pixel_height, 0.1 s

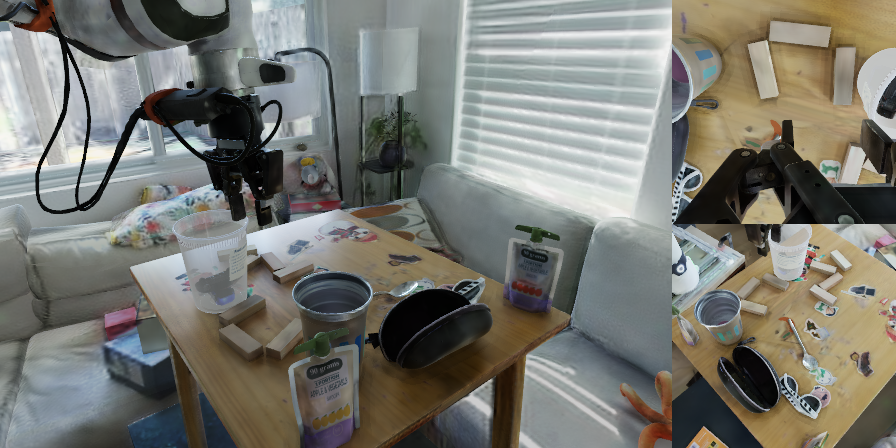R -126 227 588, 7 99 -8, -77 11 63, 54. Camera 398, -1 38 92, 100 3 0

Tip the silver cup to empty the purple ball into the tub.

R281220164468490523512
